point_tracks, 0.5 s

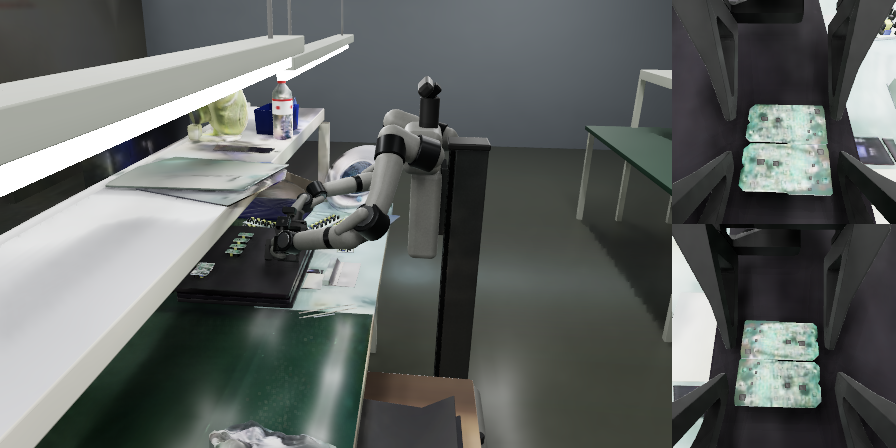R -161 78 2033, -12 83 -54, -99 -6 13, 67. L -166 101 1995, 13 21 97, 99 5 -14, 67. Camera 855, 0 -94 -34
0: (294.5, 217.7, 2.098)
1: (301.4, 247.6, 2.027)
2: (276.5, 246.0, 2.039)
10: (278.6, 247.9, 1.878)
11: (299.2, 254.9, 1.988)
12: (273.8, 253.3, 2.001)

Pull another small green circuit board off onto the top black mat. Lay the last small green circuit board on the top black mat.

0: (295.4, 219.9, 2.097)
1: (301.3, 249.8, 2.026)
2: (277.7, 248.1, 2.038)
10: (277.7, 248.6, 1.877)
11: (298.4, 255.5, 1.986)
12: (274.3, 253.9, 2.000)
